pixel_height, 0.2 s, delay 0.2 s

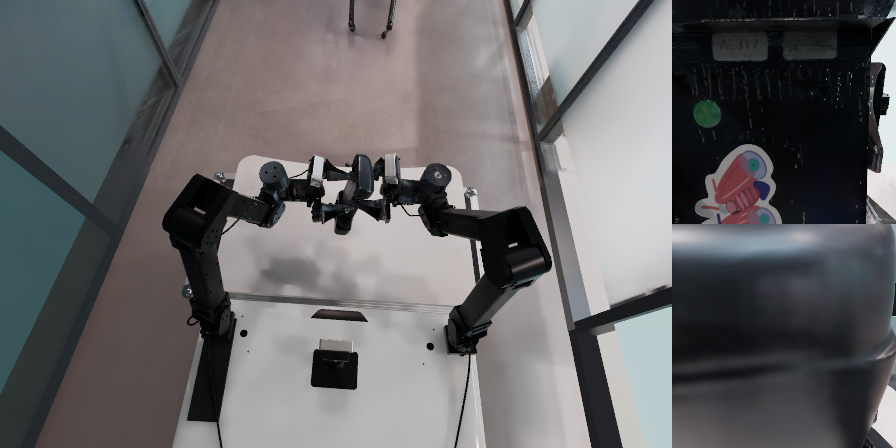R 51 701 468, -100 -5 6, 6 2 100, 79. L 40 726 471, 99 -7 -7, -7 0 -100, 87. Camera 920, 1 88 47, 100 -1 0

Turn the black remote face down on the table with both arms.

R355187221501501500460 L340193188498500502501
